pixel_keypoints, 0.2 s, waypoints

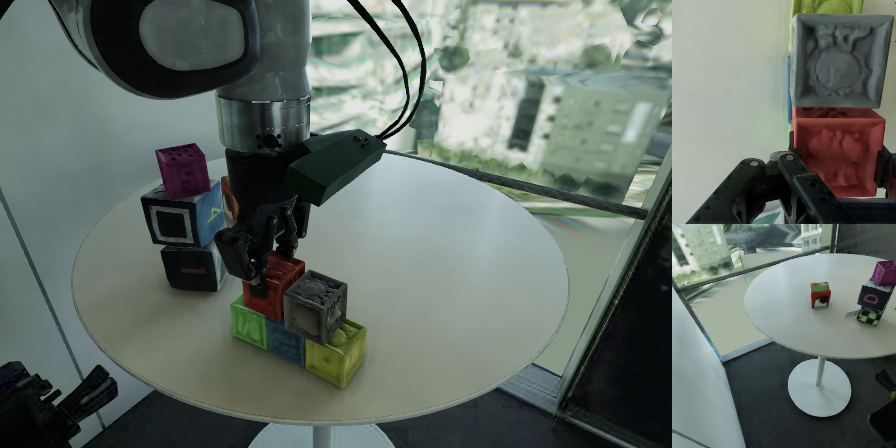R -76 65 466, -3 87 49, -49 42 -77, 50. Camera 389, 3 -87 -49

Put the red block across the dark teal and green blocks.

R435448503448573470433592538
